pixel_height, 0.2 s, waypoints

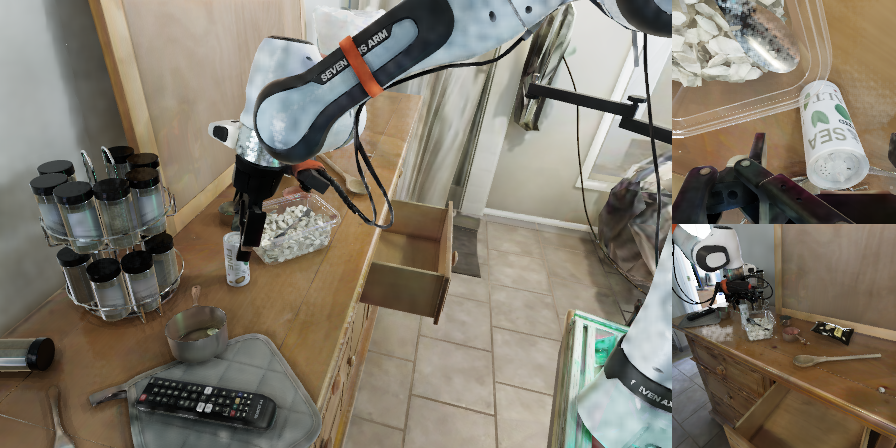R -144 443 622, -25 97 -7, 28 0 -96, 88. Camera 516, 3 53 85, 100 -5 0

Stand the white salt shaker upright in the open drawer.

R235250067500499501496
